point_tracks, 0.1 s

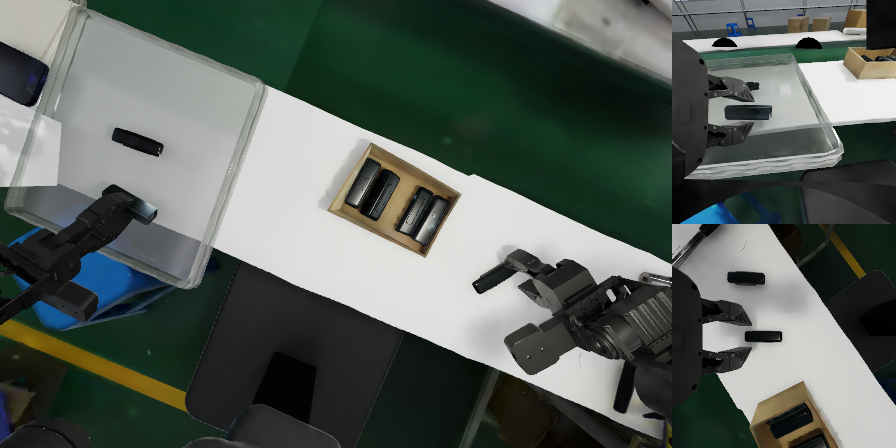R 335 90 664, 2 -6 100, -55 -84 -4, 44. L -390 -29 670, 35 -58 74, -40 62 68, 41. Camera 718, -1 5 -100
0: (558.8, 289.2, 0.545)
1: (529.2, 288.2, 0.666)
2: (510.8, 259.0, 0.663)
10: (65.4, 249.7, 0.582)
11: (123.6, 218.9, 0.691)
12: (123.9, 197.2, 0.650)

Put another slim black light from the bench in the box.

0: (558.7, 289.2, 0.545)
1: (529.2, 288.2, 0.666)
2: (510.7, 259.0, 0.663)
10: (65.3, 249.7, 0.582)
11: (123.7, 211.9, 0.677)
12: (123.8, 204.9, 0.664)
